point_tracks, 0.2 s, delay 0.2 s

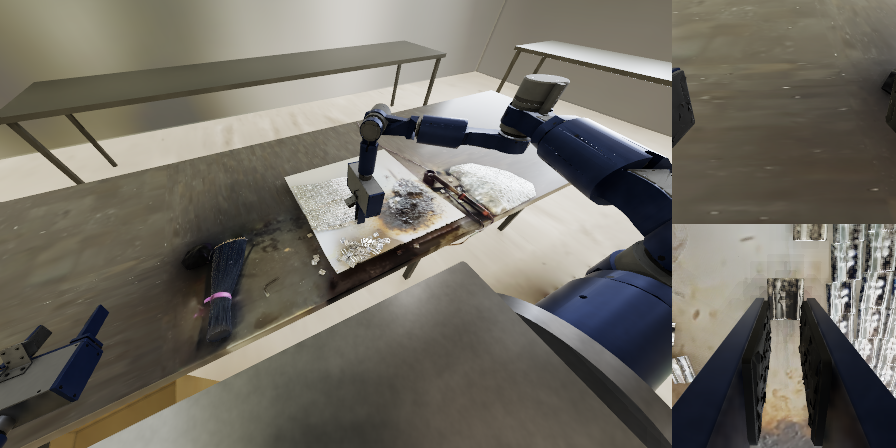R 81 -19 721, 0 64 76, -33 -72 61, 12. L -530 200 430, -40 -42 82, 91 -31 28, 86. Base. Head -25 50. Camera 594, 0 -64 -76
0: (363.4, 191.1, 0.629)
1: (361.8, 221.7, 0.711)
2: (358.1, 215.0, 0.731)
10: (24.6, 385.7, 0.332)
11: (103.9, 312.5, 0.445)
12: (37.5, 335.9, 0.415)
base: (0.000, 0.000, 0.000)
head: (-0.436, 0.871)

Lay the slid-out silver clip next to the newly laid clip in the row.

0: (362.2, 191.9, 0.632)
1: (360.5, 221.6, 0.716)
2: (357.4, 216.1, 0.732)
10: (24.8, 385.8, 0.332)
11: (103.9, 312.5, 0.445)
12: (37.6, 336.0, 0.415)
